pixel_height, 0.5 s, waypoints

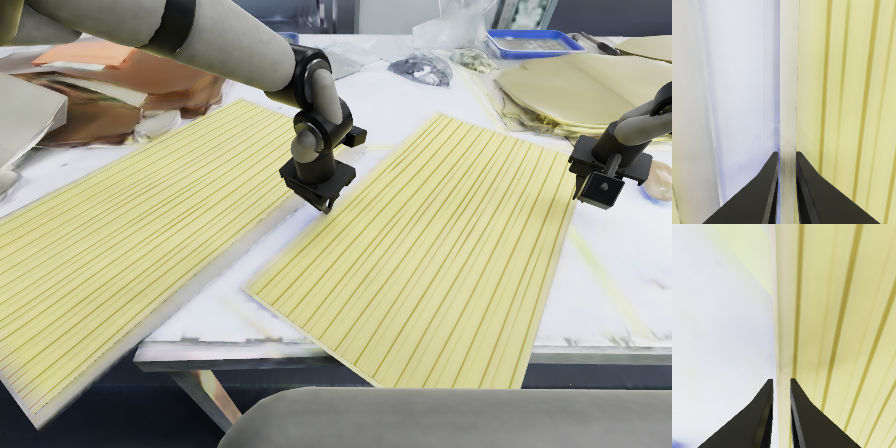R 438 384 446, 7 99 12, -81 -1 58, 11. L -16 388 416, 11 98 17, 81 1 -59, 11. Base. Camera 413, 1 72 69, 100 -1 0

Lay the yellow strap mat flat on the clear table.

R582197025499501499516 L322205025501499501516 B500500500
